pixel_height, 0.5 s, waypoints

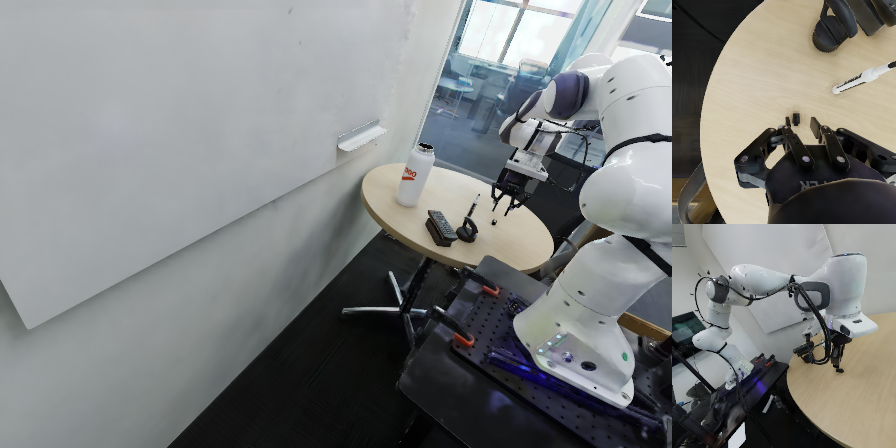R 730 523 1045, -18 94 -30, -85 0 52, 40. Camera 581, 11 55 83, 98 -19 0

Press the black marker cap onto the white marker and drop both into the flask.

R499213048499502502499
